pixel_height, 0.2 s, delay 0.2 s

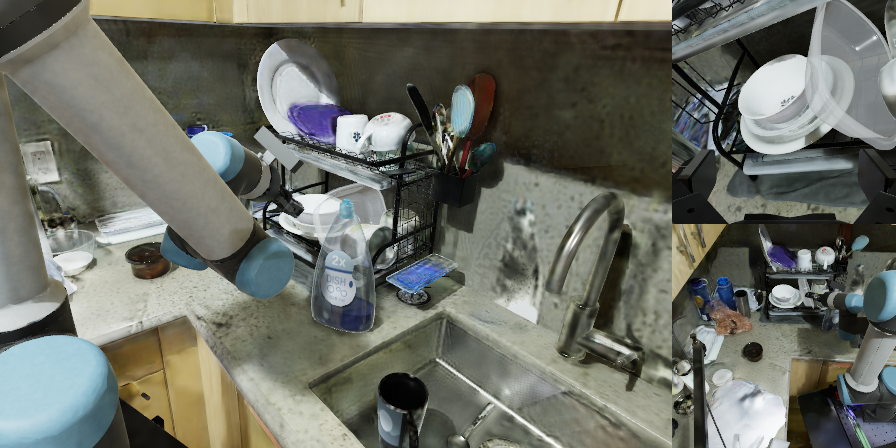R -99 294 808, 24 48 85, 72 50 -48, 83. Camera 552, 1 41 91, 100 -3 0

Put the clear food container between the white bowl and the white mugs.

R278193258500500500502
